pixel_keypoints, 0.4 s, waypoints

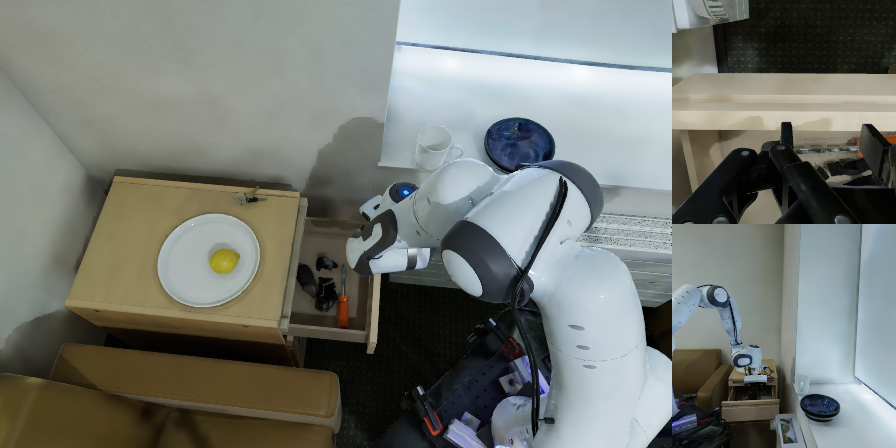R 122 90 1241, -6 44 89, -12 89 -45, 50. Camera 1321, -1 -45 -89

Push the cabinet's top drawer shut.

R570535506563546504562577507
